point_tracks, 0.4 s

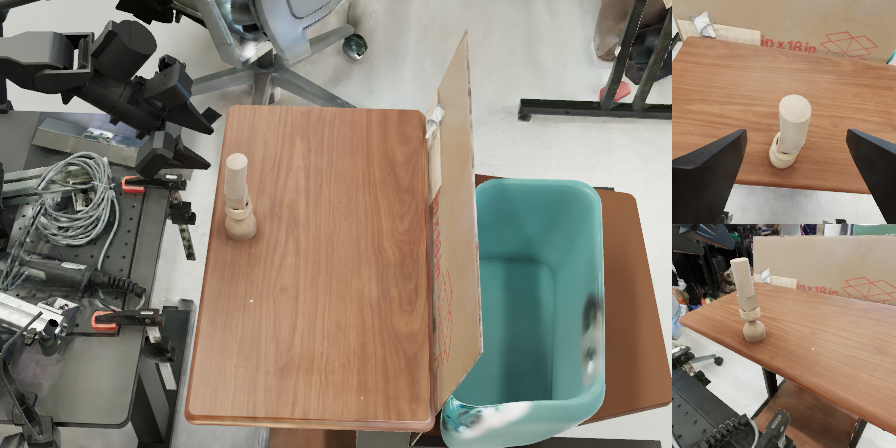R -189 -112 1332, 76 44 49, 3 72 -69, 70. Camera 1195, 0 -60 -80
0: (131.1, 104.2, 1.273)
1: (205.8, 125.5, 1.363)
2: (201.3, 167.5, 1.301)

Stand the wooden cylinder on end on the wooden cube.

done
